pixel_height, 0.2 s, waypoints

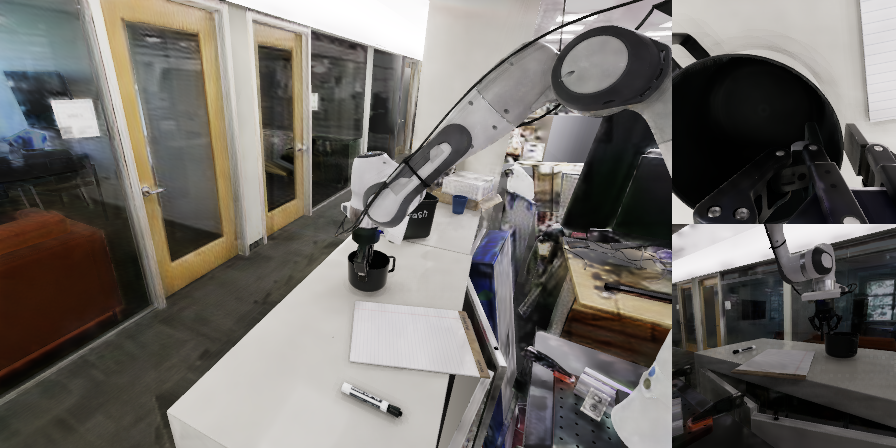R 92 496 791, 2 100 5, -32 5 -95, 25. Camera 565, 1 40 92, 100 -3 0

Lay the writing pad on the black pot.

R364274069500500500511
